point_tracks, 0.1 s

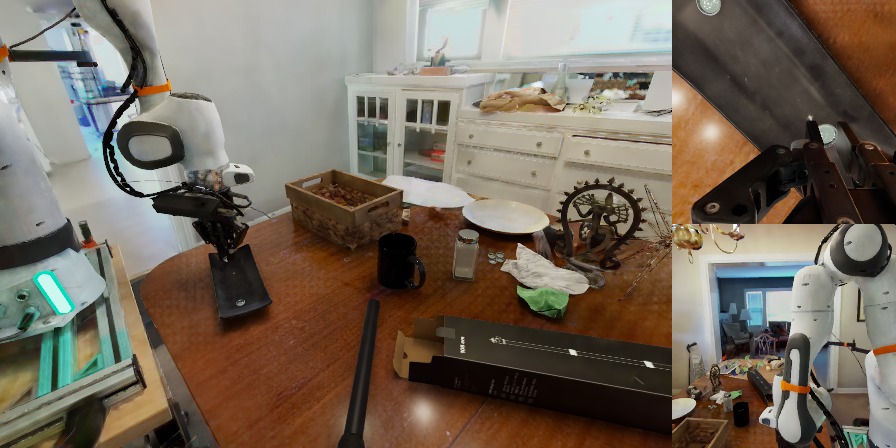R -250 73 756, 4 89 45, -94 -11 32, 18. Camera 454, -6 -89 -46
0: (216.3, 207.7, 0.702)
1: (233.9, 256.9, 0.750)
2: (220.1, 254.5, 0.762)

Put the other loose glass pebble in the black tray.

0: (221.3, 213.6, 0.710)
1: (235.5, 261.2, 0.761)
2: (228.2, 260.0, 0.767)
